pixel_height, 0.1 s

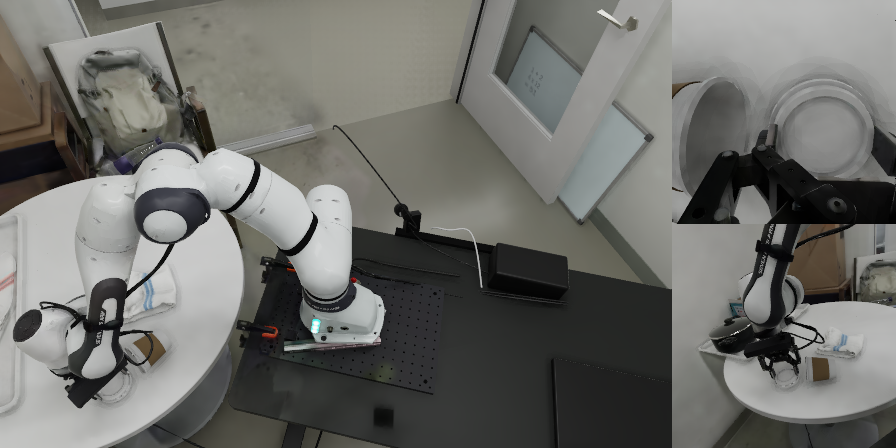R -567 1230 397, 14 99 -3, -65 7 -75, 76. Camera 1254, 0 80 59, 100 -1 0

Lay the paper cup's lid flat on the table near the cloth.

R112387018496500502474
